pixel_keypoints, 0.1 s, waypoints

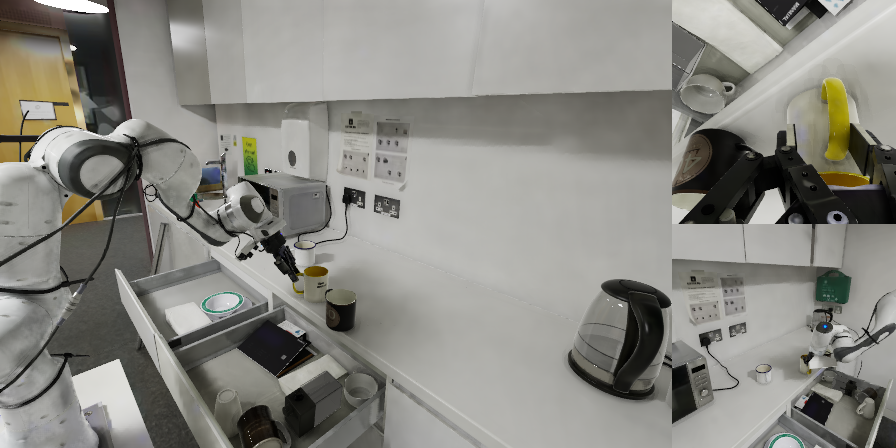R -132 170 1076, 50 84 23, 2 -27 96, 44. Camera 580, 2 -95 -31

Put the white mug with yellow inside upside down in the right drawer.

R445539512463589520465577510
